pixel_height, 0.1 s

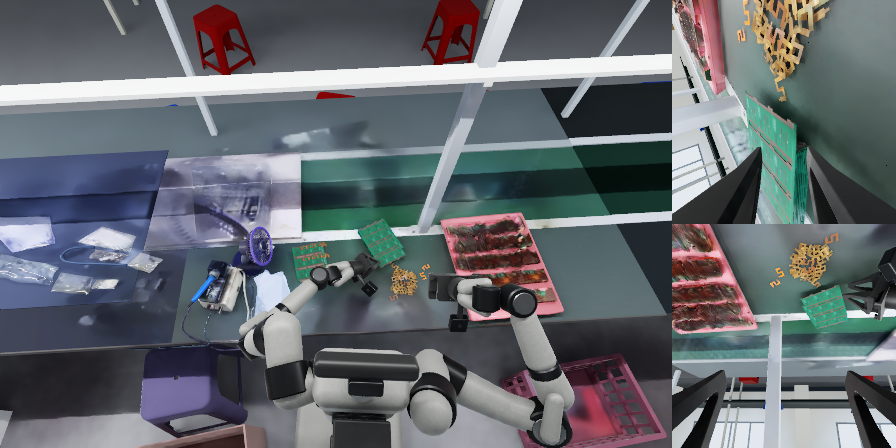R 301 921 379, 1 84 54, -100 1 2, 89. L 134 1208 565, 75 55 37, -50 83 -23, 33. Camera 1259, -1 85 53, 100 1 0

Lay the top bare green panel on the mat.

L378267033504500490501
